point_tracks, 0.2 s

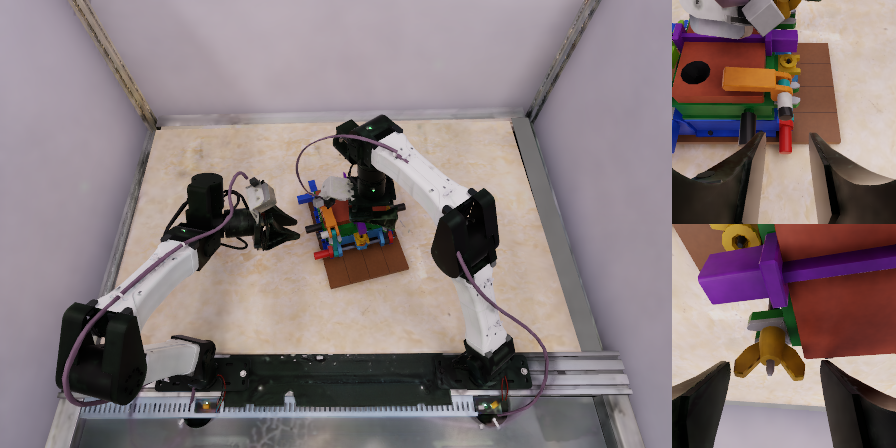R 115 -26 939, 5 54 84, -4 -84 55, 67. L -91 8 880, 95 -9 30, 24 81 -53, 32. Camera 945, -3 -49 -87
0: (388.8, 179.7, 0.839)
1: (388.1, 228.7, 0.915)
2: (383.9, 197.7, 0.963)
10: (237.0, 232.9, 0.844)
11: (296.2, 237.7, 0.866)
12: (291.6, 218.0, 0.894)

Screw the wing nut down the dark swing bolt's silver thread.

0: (388.7, 179.8, 0.836)
1: (387.4, 228.8, 0.913)
2: (383.3, 197.3, 0.960)
10: (237.0, 232.8, 0.844)
11: (296.3, 237.8, 0.866)
12: (291.7, 217.9, 0.894)
